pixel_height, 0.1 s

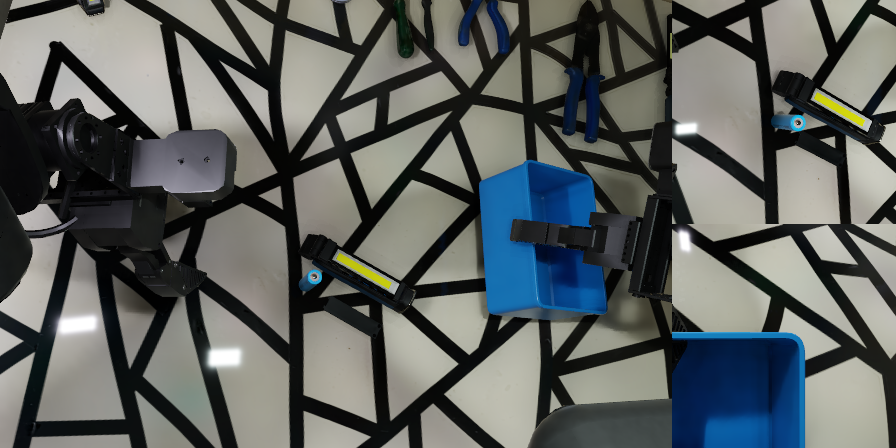R 395 723 184, -31 91 28, 94 33 -1, 3. L 4 682 147, 43 90 -1, -3 0 -100, 70. Camera 853, 21 95 24, 98 -22 0

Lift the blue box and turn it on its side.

R538222147500500516497 L196239171500500500501
